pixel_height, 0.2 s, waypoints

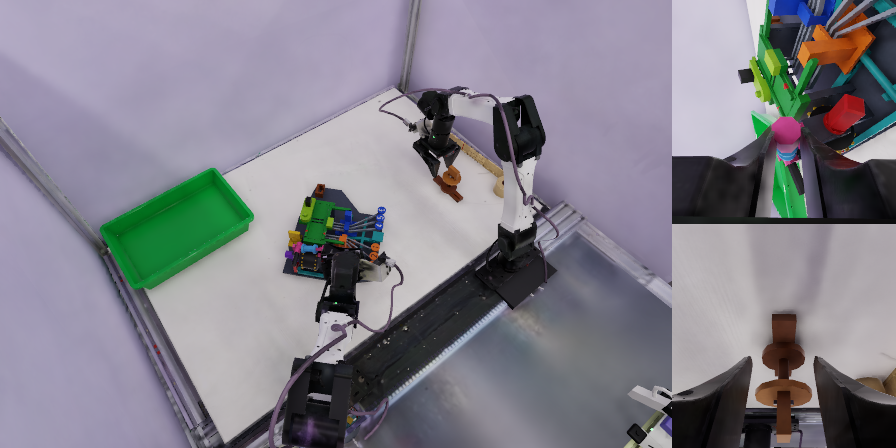R 321 999 874, 0 100 1, 81 -1 58, 54. L -18 923 536, 3 42 91, 15 89 -42, 22. Camera 1055, 0 83 55, 100 0 0

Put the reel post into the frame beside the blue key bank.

R440168056500500500501 L329246148494500475478
